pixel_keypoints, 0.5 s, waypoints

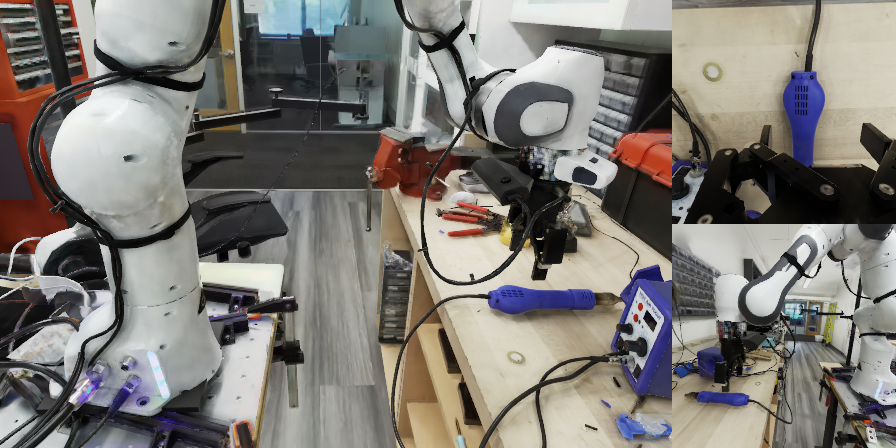R 327 70 747, 0 89 45, -3 -45 89, 88. Camera 481, 2 -90 -45

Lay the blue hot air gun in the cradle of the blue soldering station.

R688527539687644539663588534
